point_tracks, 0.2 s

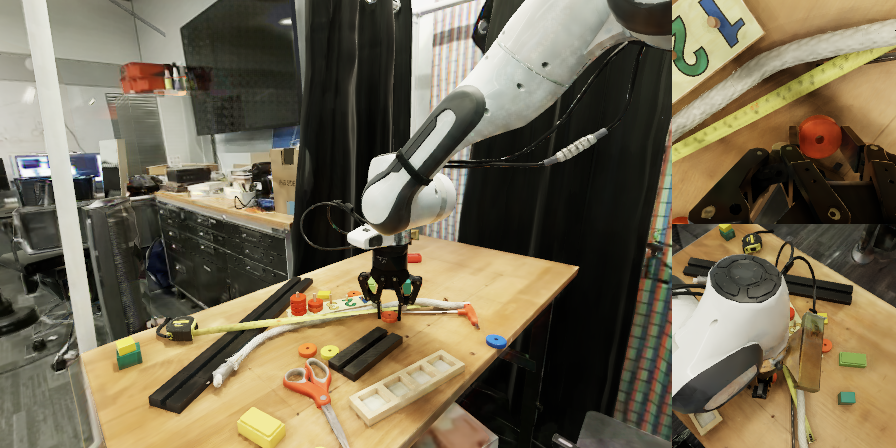R 118 198 746, 4 97 25, 96 3 -27, 35. Camera 406, -4 -97 -24
0: (389.7, 262.7, 0.717)
1: (377.1, 312.5, 0.754)
2: (402.3, 315.1, 0.739)

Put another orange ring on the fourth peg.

0: (388.0, 241.2, 0.703)
1: (380.6, 293.2, 0.738)
2: (396.6, 295.6, 0.723)
